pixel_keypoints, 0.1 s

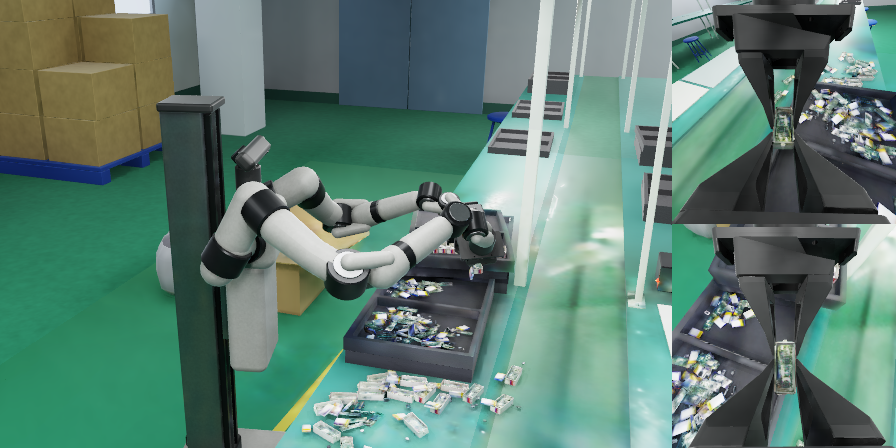R 341 92 1756, 4 48 87, 100 -9 0, 23. L 340 86 1784, 7 73 -68, -100 10 0, 23. Base. Camera 875, 0 -94 -34

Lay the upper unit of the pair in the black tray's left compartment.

R646522500627558500651555500 L627498499630552499643550499 B500500500
